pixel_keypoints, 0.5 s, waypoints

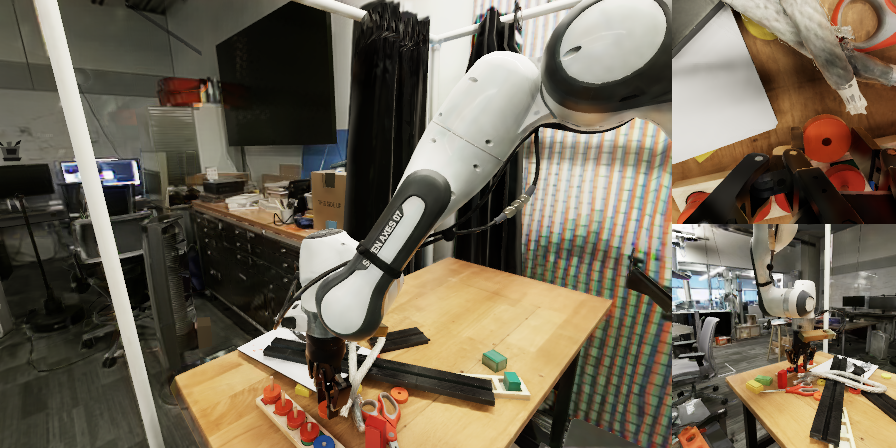R -16 350 635, 3 97 23, 51 18 -84, 36. Camera 530, -3 -97 -24

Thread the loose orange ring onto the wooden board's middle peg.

R460660462463740446463752487
